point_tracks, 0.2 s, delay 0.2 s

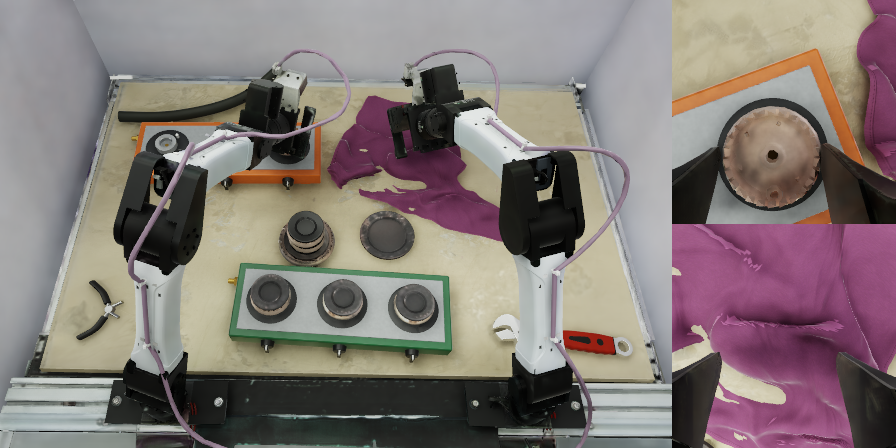R 173 -167 1130, -18 -10 98, 96 -24 16, 87. L -101 -186 1115, 26 -34 90, 94 30 -16, 72. Camera 962, 1 -49 -87
0: (438.2, 142.9, 1.013)
1: (393.7, 151.3, 1.122)
2: (440.5, 140.5, 1.138)
10: (266.6, 147.7, 1.007)
11: (308.7, 141.6, 1.108)
12: (268.0, 129.5, 1.122)

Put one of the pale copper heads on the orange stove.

0: (438.0, 151.6, 1.029)
1: (394.6, 161.5, 1.139)
2: (441.3, 151.0, 1.155)
10: (266.7, 147.7, 1.006)
11: (305.1, 140.5, 1.109)
12: (271.6, 130.5, 1.121)
